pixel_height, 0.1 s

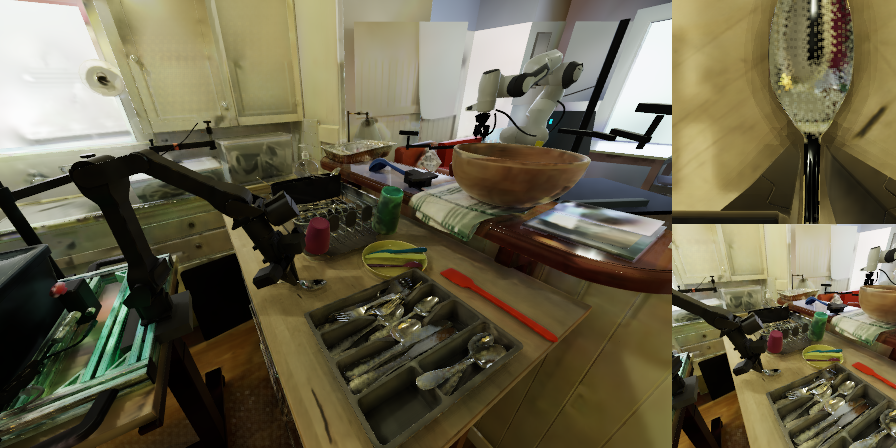R -125 406 496, 43 90 -7, -15 0 -99, 9. Camera 430, -2 45 89, 100 4 0

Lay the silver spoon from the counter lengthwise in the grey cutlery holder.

R291270054500500500491
